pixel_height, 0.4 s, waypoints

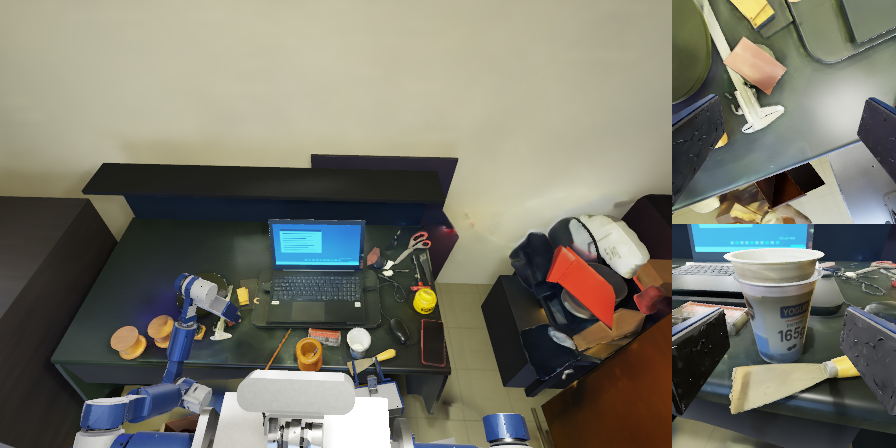R 108 1171 469, -15 21 96, 99 1 16, 69. L -360 1087 601, 10 96 24, 91 1 -42, 85. Camera 1245, 1 73 68, 100 -1 0

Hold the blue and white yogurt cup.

R364370044512497499517 L226314158500499500501
